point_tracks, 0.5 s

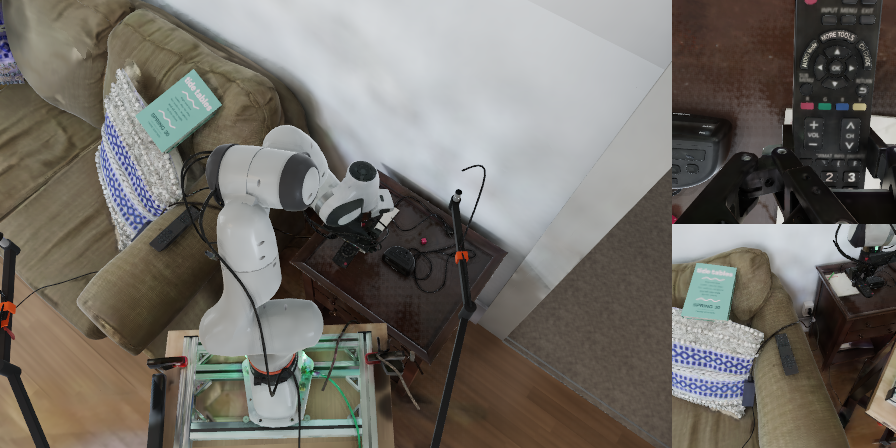R 65 43 1691, -1 51 86, -83 -48 28, 50. Camera 1596, -1 -45 -89
0: (359.6, 217.5, 1.588)
1: (367.9, 244.2, 1.681)
2: (348.0, 232.7, 1.701)

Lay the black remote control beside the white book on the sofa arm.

0: (297.2, 208.3, 1.541)
1: (302.1, 233.5, 1.640)
2: (293.6, 228.0, 1.648)
